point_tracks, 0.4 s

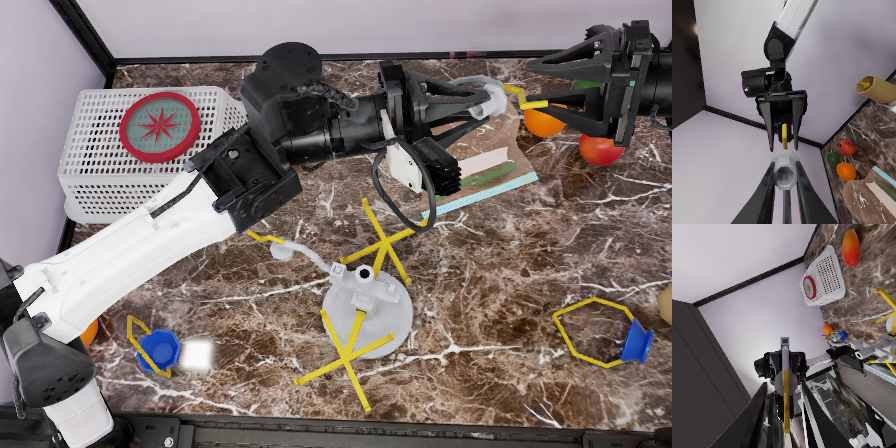R 202 -140 520, -93 -11 36, 16 75 65, 34. L 138 -114 511, 99 -15 -4, 14 72 68, 21. Camera 850, -7 -41 -91
0: (677.4, 85.8, 0.476)
1: (540.4, 58.3, 0.502)
2: (535.6, 108.3, 0.537)
10: (355.4, 127.3, 0.516)
11: (475.1, 125.3, 0.525)
12: (476.9, 89.2, 0.498)

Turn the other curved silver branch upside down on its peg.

0: (623.8, 88.5, 0.495)
1: (495.6, 57.5, 0.520)
2: (492.5, 105.1, 0.556)
10: (355.4, 127.3, 0.516)
11: (475.5, 116.5, 0.518)
12: (476.4, 98.7, 0.504)
